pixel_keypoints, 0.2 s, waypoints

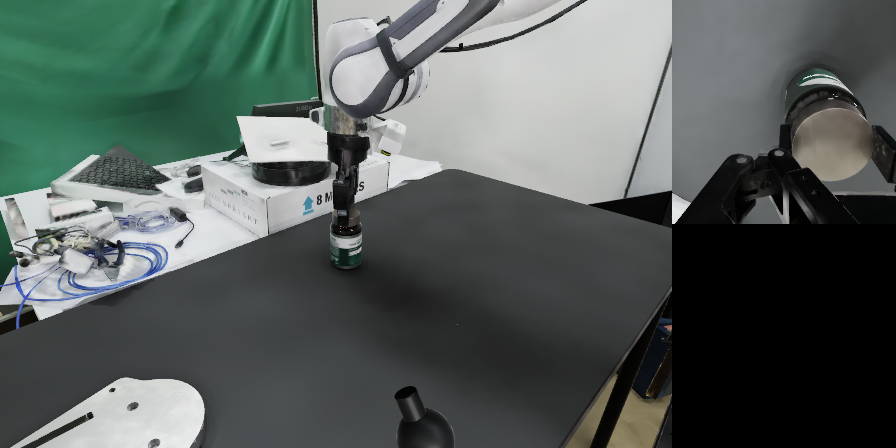R 20 -18 839, 0 90 44, -20 43 -88, 54. Camera 463, 0 -90 -44

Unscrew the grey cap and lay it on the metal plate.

R512403503508484482514496525
